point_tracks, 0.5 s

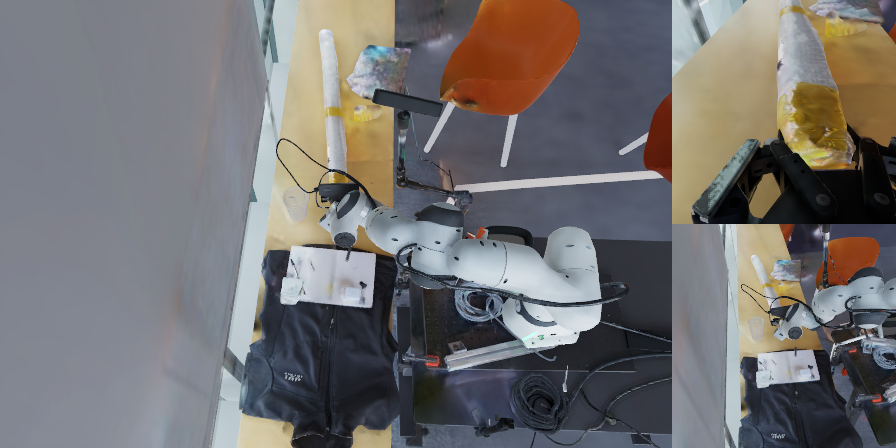R 13 -145 1812, -4 -58 81, 100 -4 2, 56. Camera 1590, 0 -45 -89
0: (341.1, 202.6, 1.715)
1: (329.1, 185.5, 1.812)
2: (349.6, 184.6, 1.813)

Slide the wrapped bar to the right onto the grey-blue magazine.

0: (340.8, 200.5, 1.723)
1: (325.5, 183.4, 1.819)
2: (352.8, 182.3, 1.821)
